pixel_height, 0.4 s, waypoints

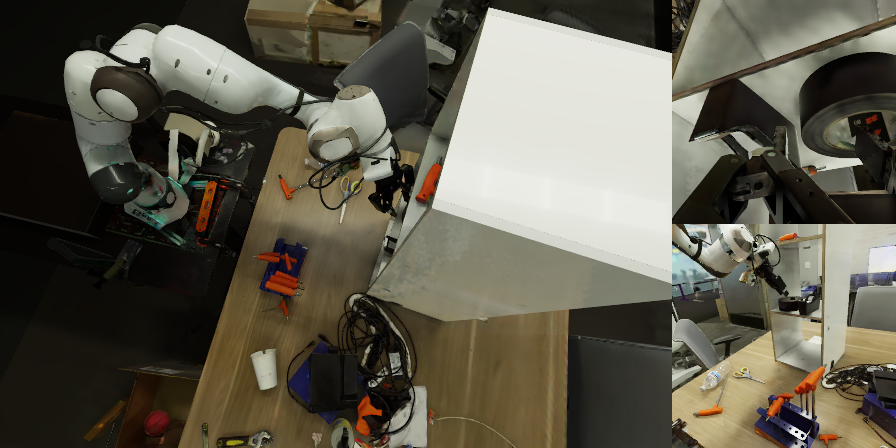R 171 863 321, 40 81 -43, 71 2 70, 50. Camera 1271, 0 95 30, 100 0 0

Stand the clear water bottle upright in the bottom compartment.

R378199372502495501499
